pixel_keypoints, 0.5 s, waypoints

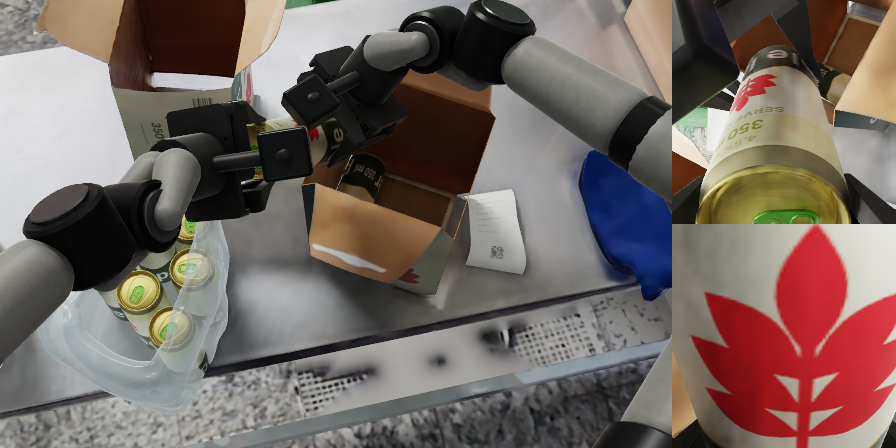R -18 -94 923, -51 56 65, -62 -76 17, 56. L -75 -71 818, 47 -21 86, 16 98 15, 56. Camera 1100, 0 -44 -90

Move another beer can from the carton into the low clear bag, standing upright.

R542265501511424499457327502 L348420502430441501419344503
